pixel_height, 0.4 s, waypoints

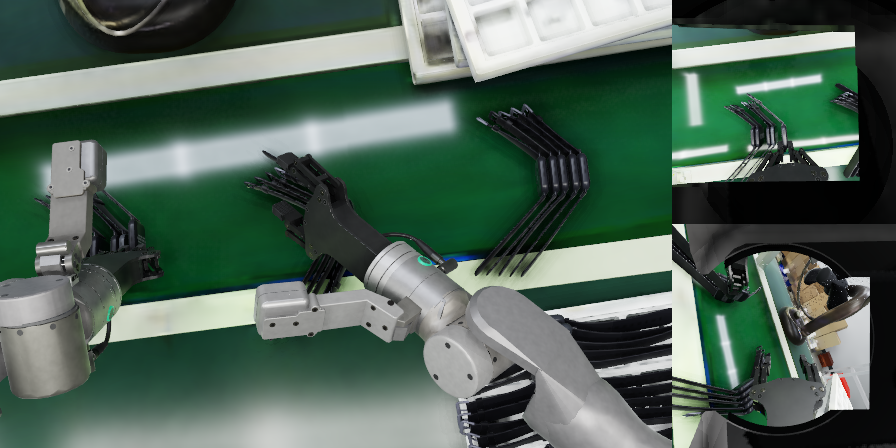R -99 727 205, -69 32 65, 19 -79 59, 56. L -270 773 148, -4 90 42, 100 1 8, 9. Camera 847, -7 97 22, 100 7 0

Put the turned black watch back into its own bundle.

R287188120500500500501 L142261043500501499491
